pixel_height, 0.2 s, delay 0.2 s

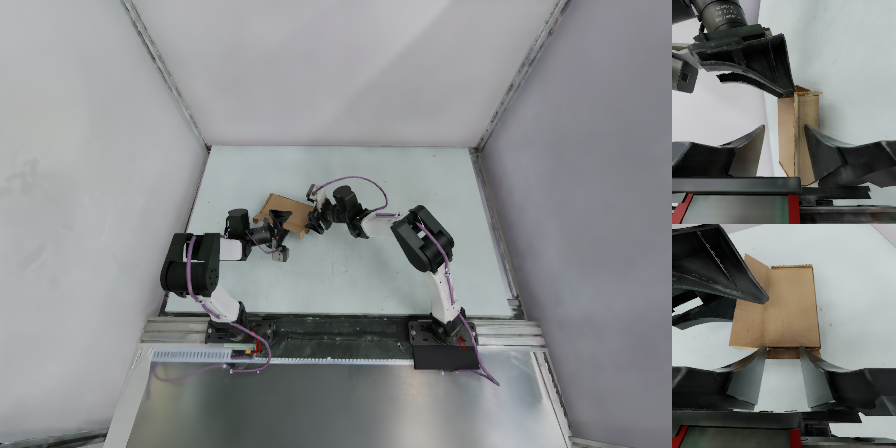R -99 916 551, -87 39 31, 35 3 94, 54. L -171 902 529, 86 32 40, -15 91 -39, 63. Camera 985, -1 87 50, 100 1 0

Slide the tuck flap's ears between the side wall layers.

R310215081504501503499 L291224079498501499499
